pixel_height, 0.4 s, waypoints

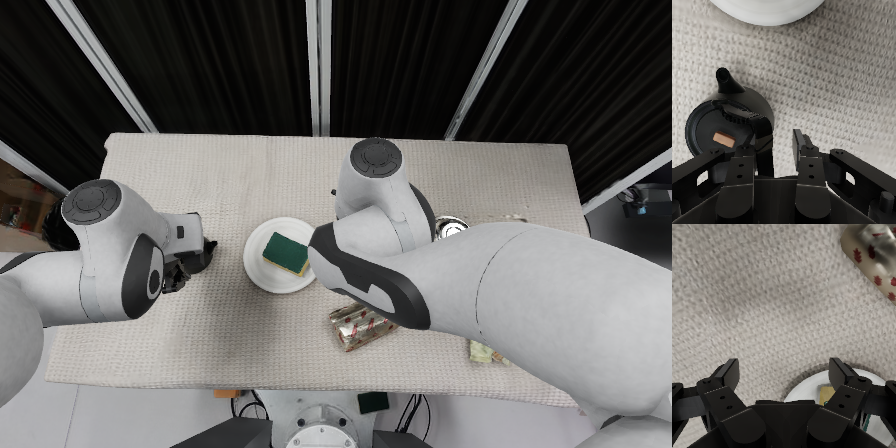R 55 769 276, -4 100 3, -41 1 -91, 80. L -284 767 200, 0 100 1, 19 1 -98, 26. Camera 849, 3 93 36, 100 -3 0

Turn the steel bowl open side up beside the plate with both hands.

R416236085502493509492 L204255131499509496517
